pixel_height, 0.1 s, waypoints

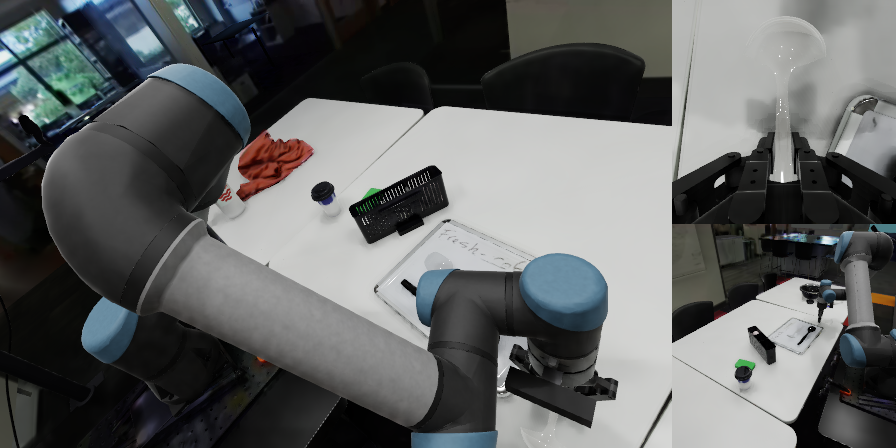R 101 641 210, 0 100 0, -81 0 58, 15. Camera 677, -27 62 73, 92 40 0

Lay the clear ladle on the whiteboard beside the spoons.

R549358084500490500485
